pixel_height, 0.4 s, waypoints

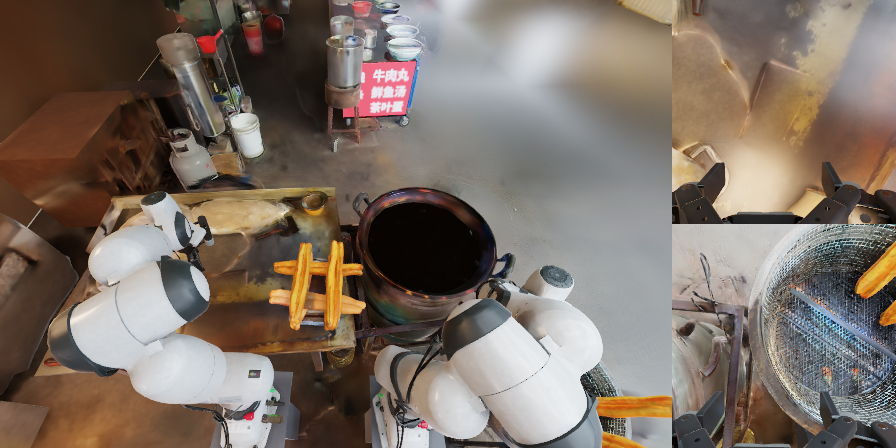R 612 954 326, 22 98 1, 18 -3 -98, 89. L -522 924 547, -1 100 0, 49 0 -87, 90. Camera 1156, 0 78 62, 100 0 0

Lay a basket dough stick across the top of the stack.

R572363187498535477501 L199262232
